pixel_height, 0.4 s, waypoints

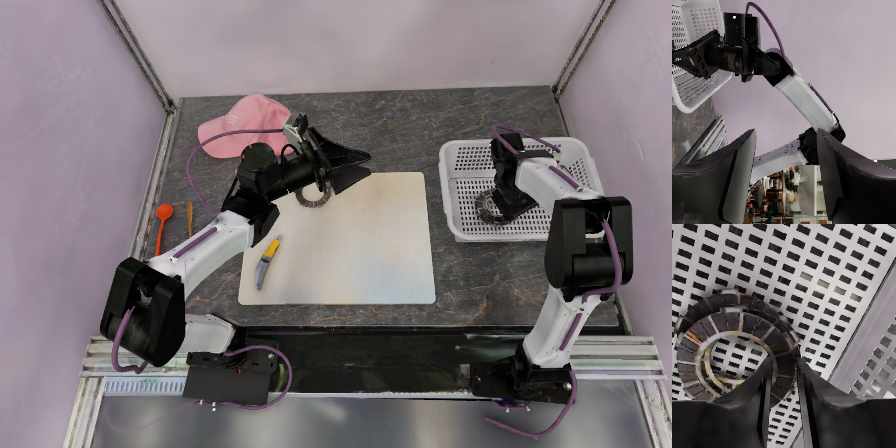R 361 908 477, 46 87 15, 37 -3 -93, 20. L 8 638 449, 91 -3 42, 0 -100 -7, 48. Camera 945, -6 89 45, 100 6 0

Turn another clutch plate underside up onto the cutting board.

R513207063503500500480 L362163307500500500499
